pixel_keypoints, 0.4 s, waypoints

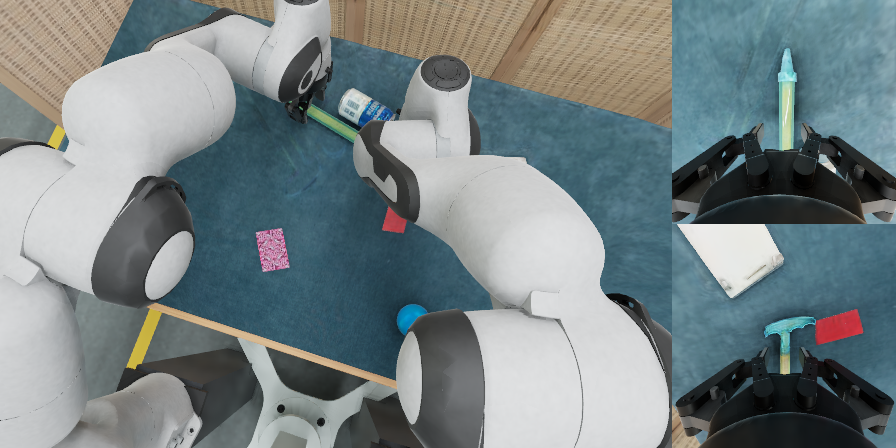R 153 -132 922, 0 25 97, -54 82 -21, 48. L -54 -256 941, -1 26 97, 55 -81 22, 58. Camera 905, 0 -23 -97

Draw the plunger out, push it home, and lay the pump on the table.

R582376516580391515562431514 L474283527487309523468349525
